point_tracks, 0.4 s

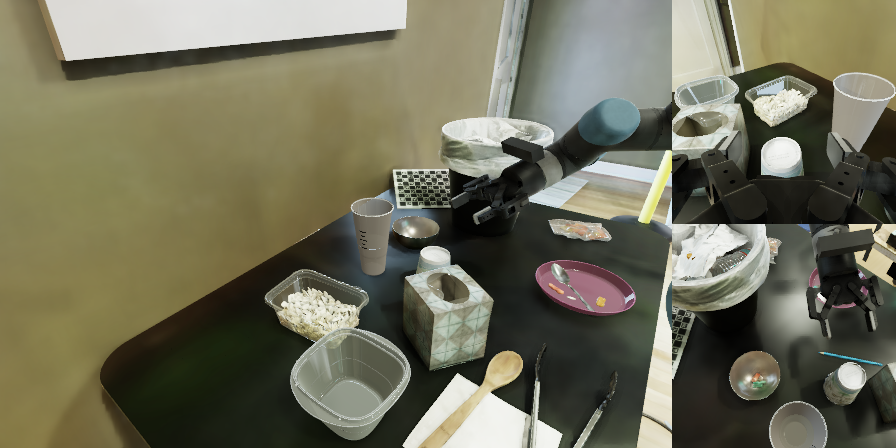R 266 -29 781, -88 47 -3, -24 -40 88, 77. Camera 553, -4 -88 -47
0: (517.6, 182.5, 0.785)
1: (480.1, 219.2, 0.739)
2: (454.2, 201.7, 0.824)

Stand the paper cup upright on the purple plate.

0: (495.8, 218.2, 0.831)
1: (466.3, 246.6, 0.757)
2: (436.0, 226.1, 0.836)
